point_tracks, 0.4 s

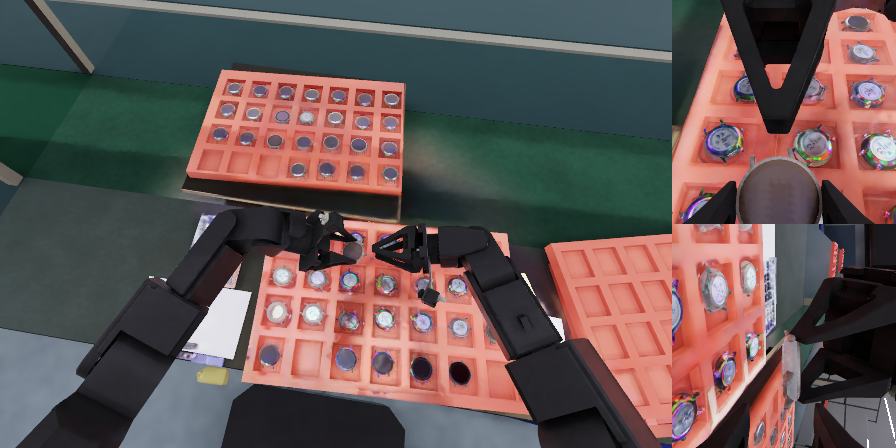R 84 53 648, -96 7 28, -28 -43 -86, 32. L 27 51 648, 86 24 44, -4 90 -43, 42. Camera 795, 0 -43 -90
0: (445.1, 248.5, 0.615)
1: (382.0, 256.1, 0.670)
2: (377.5, 246.5, 0.626)
10: (292.7, 236.3, 0.595)
11: (349.7, 265.8, 0.634)
12: (350.3, 235.8, 0.661)

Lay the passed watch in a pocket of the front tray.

0: (427.1, 248.7, 0.618)
1: (365.6, 256.6, 0.671)
2: (360.4, 248.0, 0.631)
10: (292.7, 236.3, 0.595)
11: (349.7, 264.4, 0.636)
12: (350.3, 237.2, 0.659)
